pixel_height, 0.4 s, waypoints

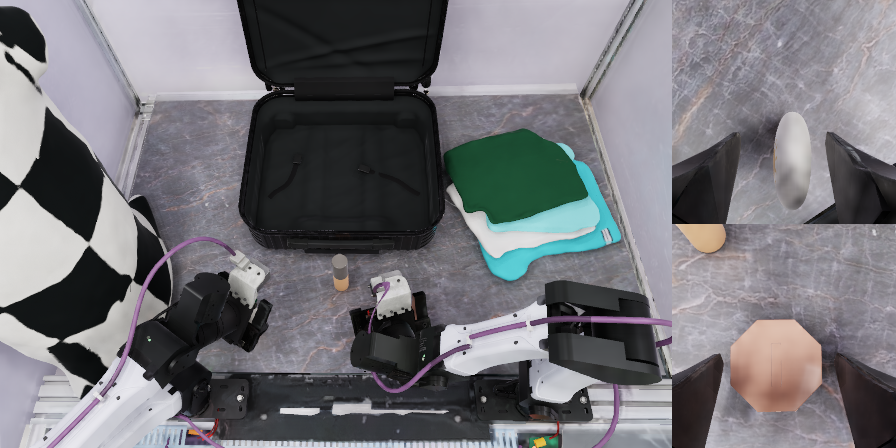R 57 938 314, -20 58 79, 97 -1 26, 86. L -198 906 318, 41 71 57, 81 0 -58, 63. Camera 969, -3 87 49, 100 4 0

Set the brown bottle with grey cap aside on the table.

R390316087501499500501 L240309125500501500501
